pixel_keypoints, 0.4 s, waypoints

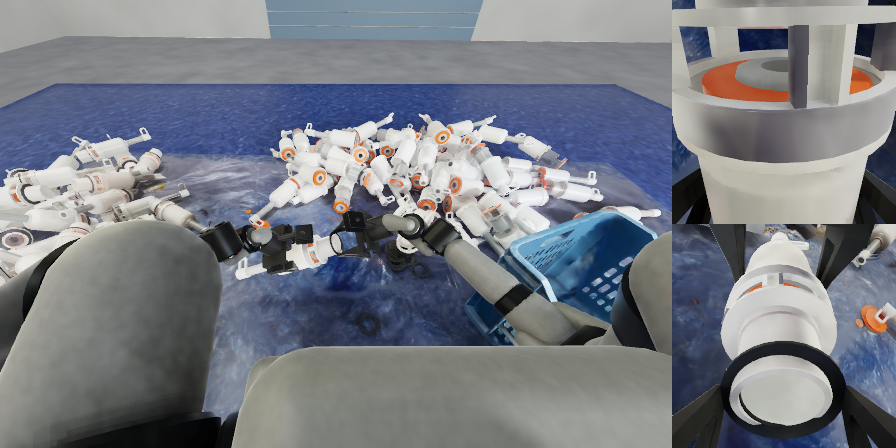R 10 47 652, -83 34 44, -17 -91 39, 63. L -113 89 687, 43 42 80, 12 85 -51, 71. Base. Camera 761, 0 -69 -72

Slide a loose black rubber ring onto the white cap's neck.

R546508526504548507500510500 L431525500459563515459537485 B500500500
